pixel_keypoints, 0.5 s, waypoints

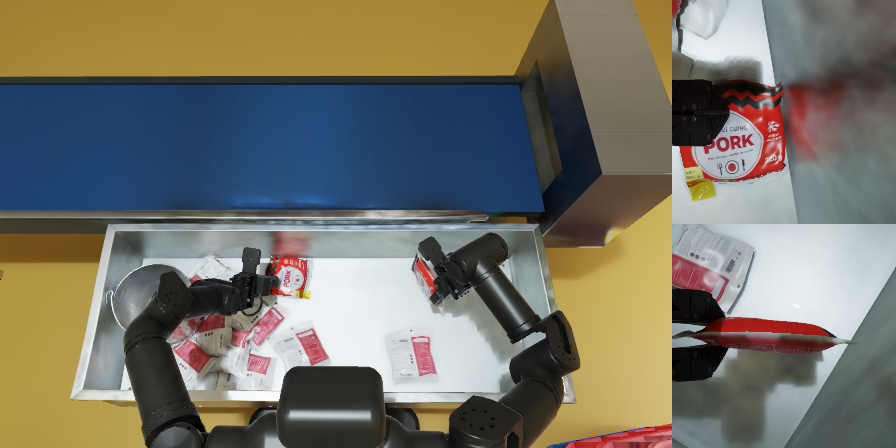R 311 216 1386, 2 42 91, 86 -47 20, 21. L -204 184 1538, 21 3 98, 97 13 -21, 0. Camera 1510, -1 -43 -90

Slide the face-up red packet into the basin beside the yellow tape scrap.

R602606525575614520581617519 L456591500470586500464586500
